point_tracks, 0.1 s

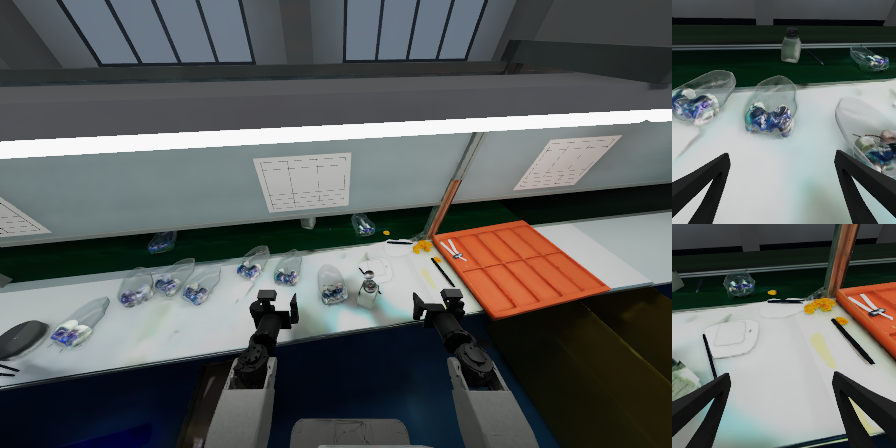R 296 229 632, -2 -41 91, 100 2 3, 89. L -178 237 640, 2 -39 92, 100 -2 -3, 89. Base. Camera 728, 0 -71 -70
0: (449.7, 330.0, 0.522)
1: (412.3, 296.0, 0.630)
2: (446.2, 296.4, 0.633)
10: (268.2, 330.6, 0.530)
11: (297.7, 297.5, 0.639)
12: (264.0, 297.7, 0.642)
base: (0.000, 0.000, 0.000)

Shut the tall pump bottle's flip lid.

base: (0.009, 0.005, -0.003)
